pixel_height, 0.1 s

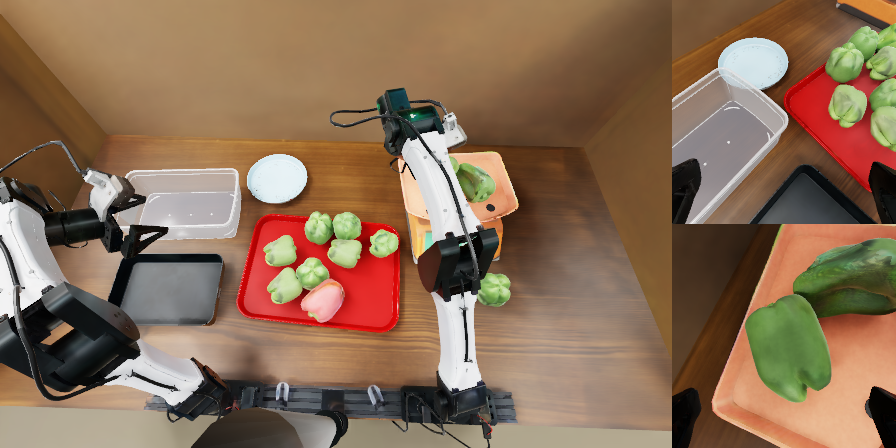R 223 617 510, 55 74 38, 37 19 -91, 93. L -377 573 333, 61 59 53, 67 -3 -75, 96. Camera 845, 0 88 48, 100 0 0

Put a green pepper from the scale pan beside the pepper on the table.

R432162222499497500501 L150215272
